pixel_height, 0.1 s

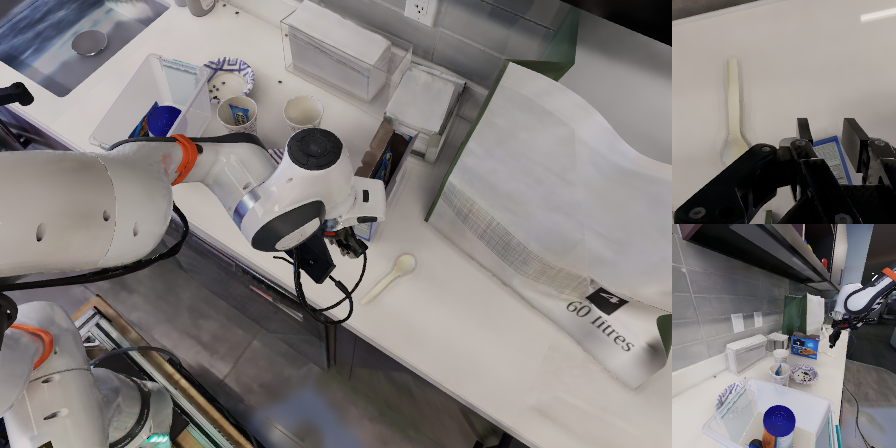R 10 852 391, 10 99 6, -69 3 72, 30. Camera 974, 0 89 45, 100 0 0

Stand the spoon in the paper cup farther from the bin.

R360268089503500501501
